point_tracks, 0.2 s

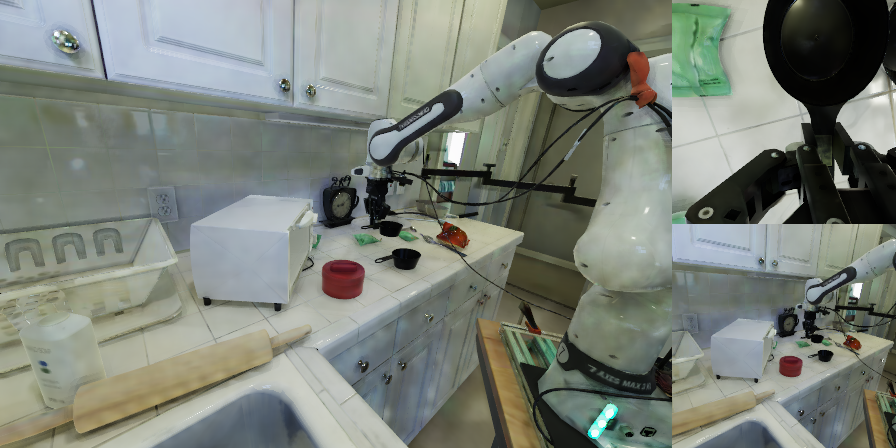R 137 3 926, -2 94 34, 42 32 -85, 18. Camera 399, 6 -95 -31
0: (377.1, 191.5, 0.885)
1: (371.7, 223.1, 0.942)
2: (377.6, 226.5, 0.909)

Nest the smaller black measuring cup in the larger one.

0: (375.5, 191.2, 0.881)
1: (370.7, 224.0, 0.927)
2: (374.2, 225.8, 0.910)
